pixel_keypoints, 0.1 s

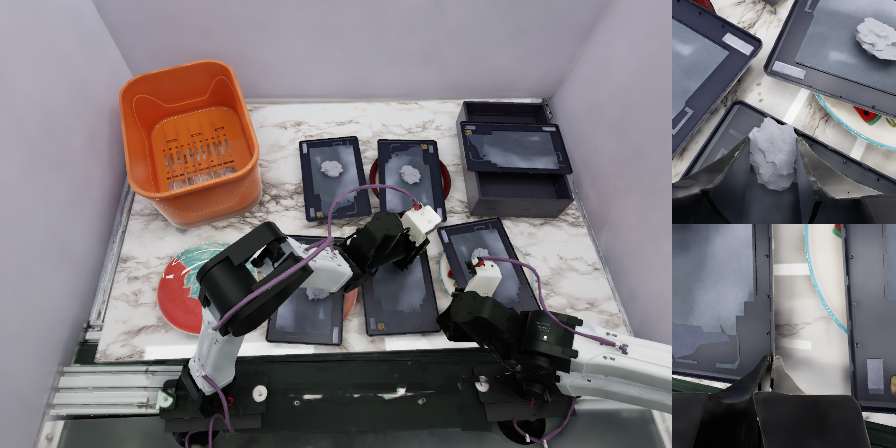R 219 190 824, -29 -18 94, 95 9 31, 3. L 180 42 896, 78 -25 58, 54 74 -41, 34. Camera 851, 0 -49 -87

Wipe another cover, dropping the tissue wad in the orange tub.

R643679500602637501609638499 L531556505576545508563521505
